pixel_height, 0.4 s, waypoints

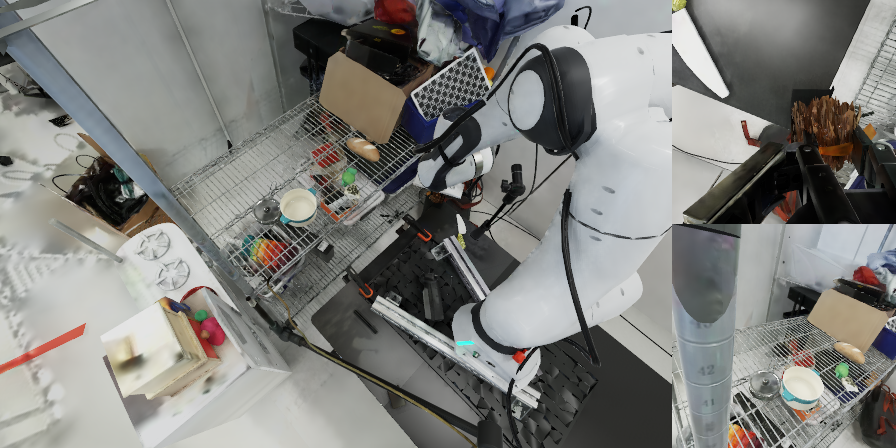R 340 886 568, 14 99 -5, -89 14 43, 28. Camera 961, 0 89 46, 100 0 0

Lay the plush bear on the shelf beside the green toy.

R437195086498501499482
